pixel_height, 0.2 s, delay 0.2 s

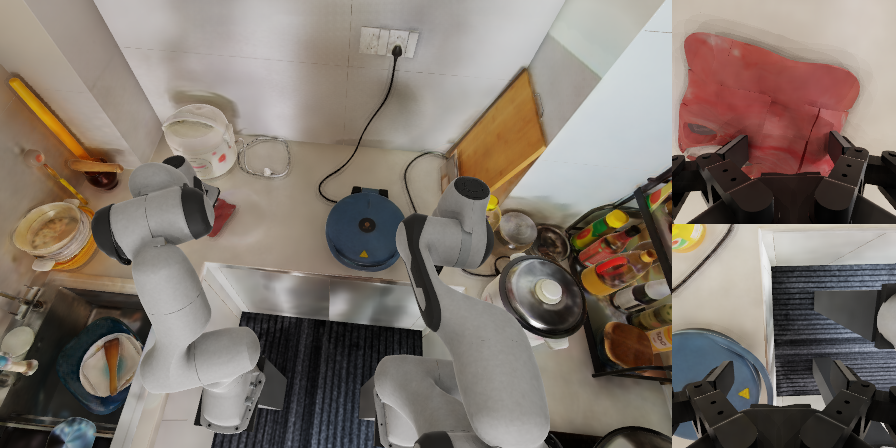R 272 898 389, -2 100 -3, -12 -3 -99, 85. L -463 1179 668, 0 100 0, -18 0 -98, 70. Camera 1405, 2 88 48, 100 -2 0

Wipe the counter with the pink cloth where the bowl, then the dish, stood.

L189221226500500500500
